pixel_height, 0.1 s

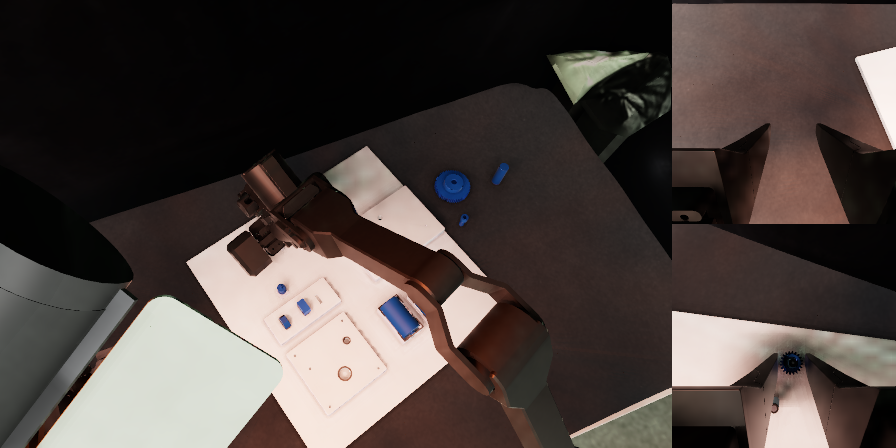R -107 748 341, -37 85 37, 71 0 70, 24. L -322 669 98, -18 85 49, 93 0 36, 42. Camera 778, 0 91 42, 100 1 0

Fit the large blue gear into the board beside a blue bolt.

R274223035500500500501 L095367110500500500501
